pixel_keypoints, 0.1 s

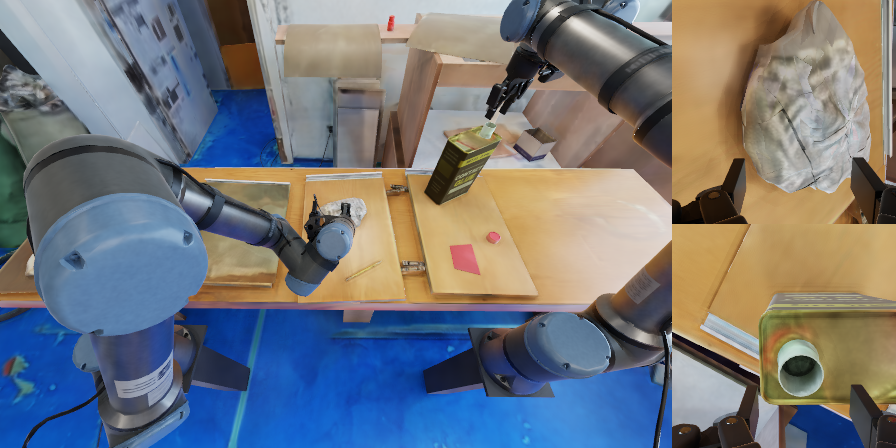R 487 -336 776, -4 59 80, -87 37 -32, 58. L 32 -6 845, 11 -15 98, 11 -98 -16, 66. Camera 761, 0 -59 -81

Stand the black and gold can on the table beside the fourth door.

R678288529664343527645353524 L501501416507474428504510428
